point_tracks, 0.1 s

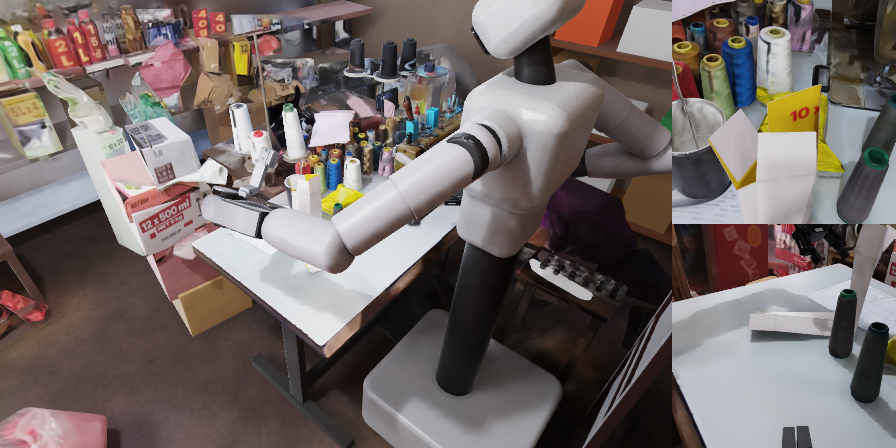R 282 -65 1239, -93 36 -4, -26 -60 75, 0. L -125 -34 1224, 49 3 87, 83 29 -48, 70. Camera 861, -1 -78 -63
0: (475.5, 185.9, 1.244)
1: (437.8, 203.0, 1.232)
2: (434.7, 199.0, 1.247)
10: (263.9, 209.1, 1.120)
11: (304.0, 216.2, 1.203)
12: (278.6, 207.2, 1.246)

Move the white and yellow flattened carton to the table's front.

0: (475.5, 185.9, 1.244)
1: (437.8, 202.9, 1.232)
2: (434.7, 198.9, 1.247)
10: (269.0, 201.5, 1.152)
11: (308.9, 210.3, 1.230)
12: (285.4, 200.3, 1.277)
